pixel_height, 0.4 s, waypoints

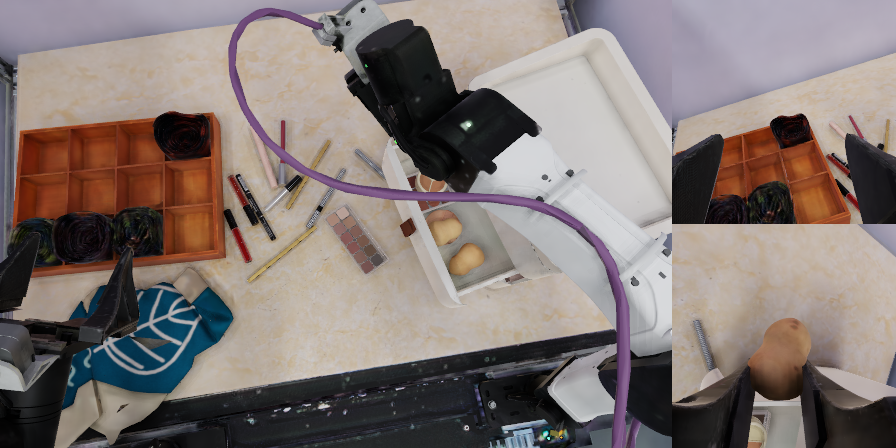R 87 540 318, -11 65 75, 77 -42 47, 30. L -272 446 76, 15 -13 98, 98 15 -13, 89. Camera 764, 0 97 23, 100 0 0

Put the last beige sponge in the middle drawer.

R423151225473424460482 L077253318
